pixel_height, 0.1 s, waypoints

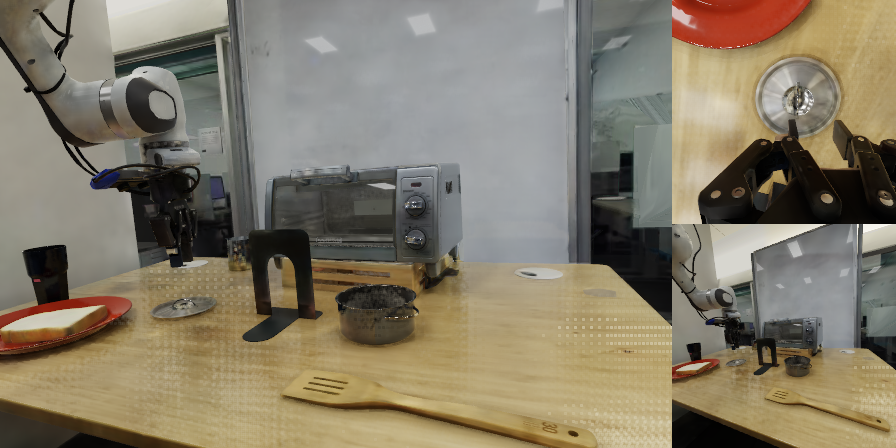R -309 146 758, 3 100 -1, 10 1 100, 39. Camera 245, -1 13 99, 100 7 0

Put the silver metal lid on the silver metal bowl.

R177258103501498503501
